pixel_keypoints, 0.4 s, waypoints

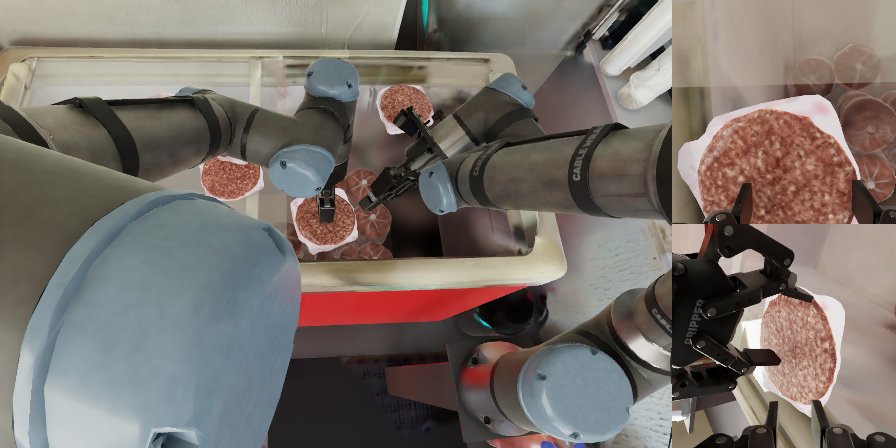R 64 -40 757, -73 56 39, 47 1 88, 26. L -25 -37 799, -7 52 85, -6 -86 51, 70. Camera 722, 7 -35 -93

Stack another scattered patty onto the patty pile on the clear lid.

R583412500529469503536470497 L491428492488457492489509495
